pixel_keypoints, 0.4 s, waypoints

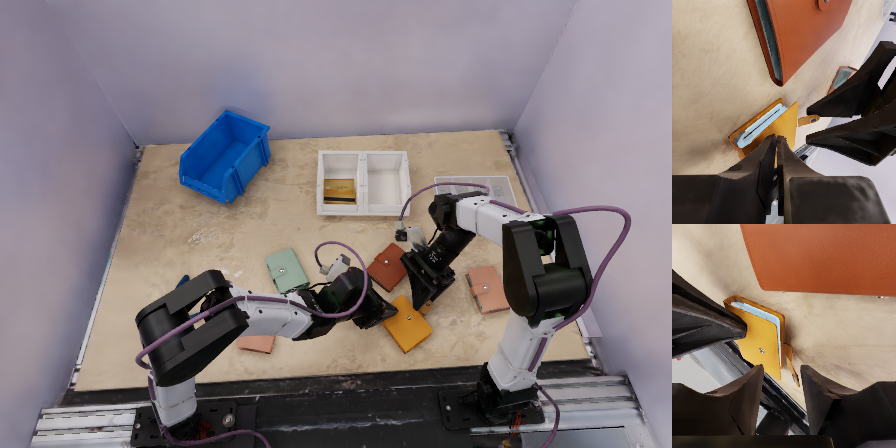R 192 171 864, -46 72 52, 69 -9 72, 39. L 121 191 861, 63 1 78, 54 -72 -43, 0. Camera 864, -1 -54 -84

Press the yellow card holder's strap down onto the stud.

R612565471571625470587615476 L523643502555625503550633503
